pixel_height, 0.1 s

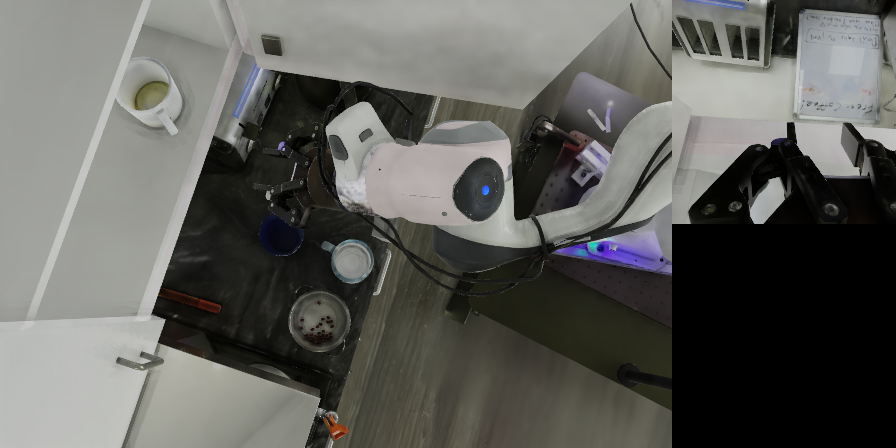R -85 961 185, -71 67 21, -25 4 -97, 46. Camera 1462, 1 99 12, 100 -1 0

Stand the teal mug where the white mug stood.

R288185474499496496499
